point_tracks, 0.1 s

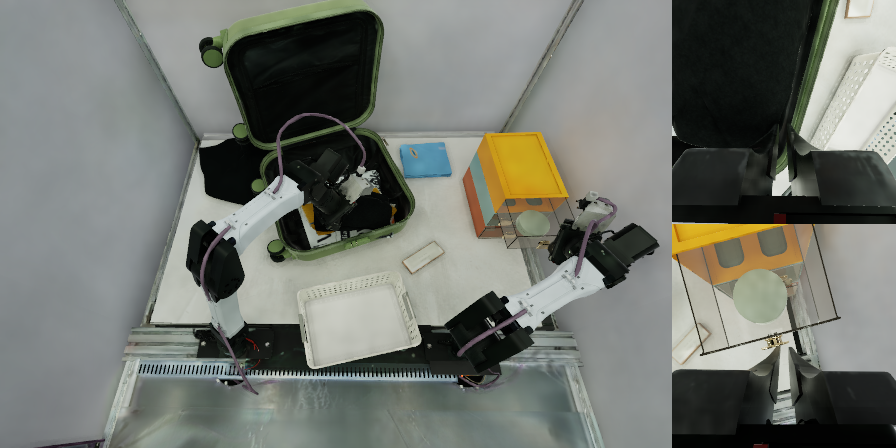R 534 54 812, 21 -33 92, 97 17 -16, 9. L 0 3 917, 44 34 83, 49 69 -54, 9. Camera 956, -3 -49 -87
0: (577.9, 269.0, 0.702)
1: (549.0, 245.3, 0.815)
2: (562.0, 247.5, 0.810)
10: (314.7, 208.6, 0.818)
11: (338.8, 228.9, 0.910)
12: (333.5, 221.5, 0.925)

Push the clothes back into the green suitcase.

0: (571.7, 258.7, 0.726)
1: (542.8, 232.8, 0.834)
2: (555.1, 234.6, 0.831)
10: (297.9, 205.6, 0.823)
11: (324.8, 230.1, 0.905)
12: (321.4, 223.1, 0.922)
